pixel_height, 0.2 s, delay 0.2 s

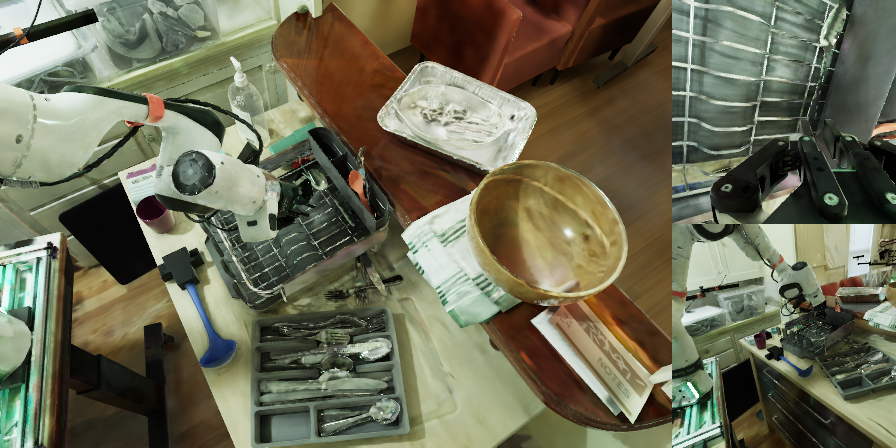R -60 792 503, 43 83 36, 58 -56 59, 16. Camera 960, 0 86 50, 100 -1 0

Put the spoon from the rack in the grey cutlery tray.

R313197137508514498499
